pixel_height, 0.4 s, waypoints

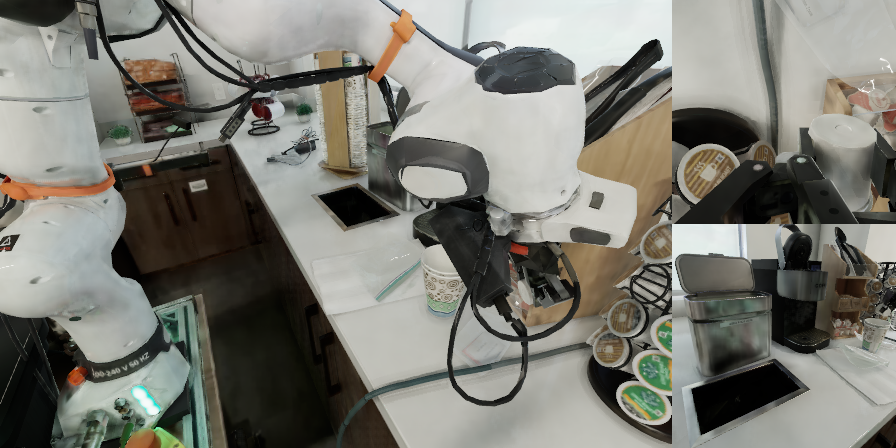R 259 347 367, 35 91 24, -13 -21 97, 34. Camera 487, -4 50 87, 100 9 0

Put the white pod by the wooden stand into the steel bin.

R446208204494484504466
